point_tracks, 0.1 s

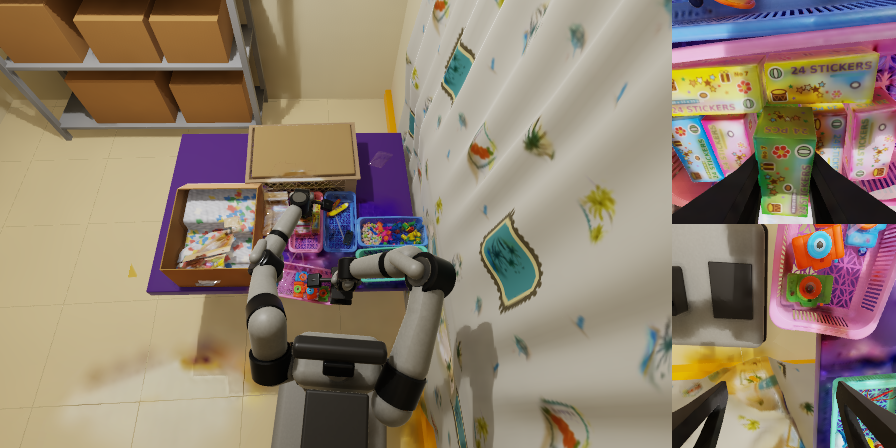R 10 225 1215, -11 47 88, 2 -88 47, 75. L -125 -41 1465, -4 43 90, -9 90 -43, 29. Camera 1329, 2 -48 -88
0: (343.6, 279.3, 1.110)
1: (338.7, 305.4, 1.193)
2: (339.3, 277.8, 1.238)
10: (303.7, 199.0, 1.357)
11: (304.1, 219.1, 1.455)
12: (305.7, 208.4, 1.476)

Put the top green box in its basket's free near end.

0: (343.5, 279.3, 1.110)
1: (338.7, 305.5, 1.193)
2: (339.2, 277.7, 1.238)
10: (303.7, 199.1, 1.357)
11: (304.1, 218.7, 1.456)
12: (305.5, 208.8, 1.475)
